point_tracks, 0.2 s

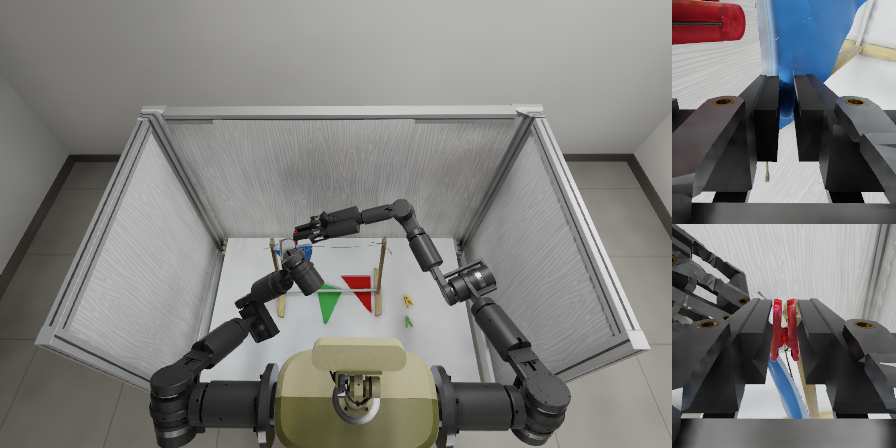R -119 29 1214, -93 22 29, 4 -72 69, 16. L -171 93 1240, -20 2 98, 8 100 0, 8. Camera 1543, -1 -56 -83
0: (333.8, 224.8, 1.179)
1: (299.0, 237.0, 1.202)
2: (300.2, 228.9, 1.227)
10: (287.1, 254.0, 1.123)
11: (284.9, 256.2, 1.240)
12: (284.2, 247.7, 1.240)

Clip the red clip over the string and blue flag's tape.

0: (333.8, 225.3, 1.182)
1: (299.1, 237.4, 1.205)
2: (300.3, 229.6, 1.229)
10: (287.0, 253.9, 1.124)
11: (284.8, 254.7, 1.241)
12: (284.3, 248.7, 1.241)
